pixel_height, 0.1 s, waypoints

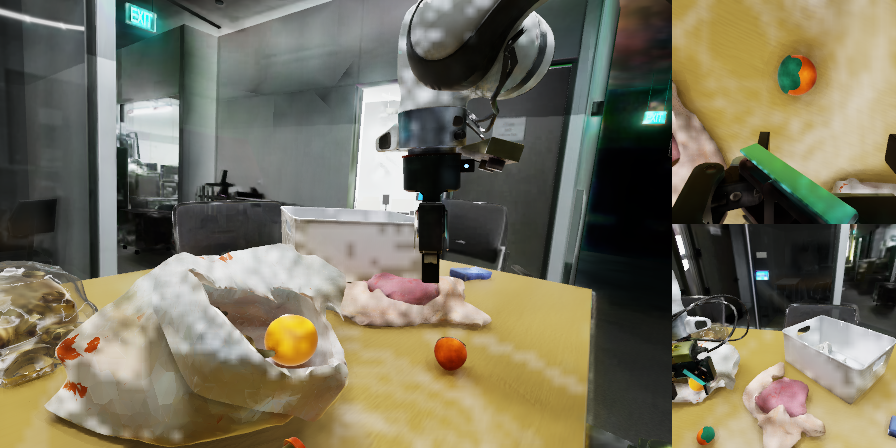R 143 124 489, 10 99 0, -27 3 -96, 84. Camera 267, 1 13 99, 100 -7 0

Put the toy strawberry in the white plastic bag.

R440277134496497496500
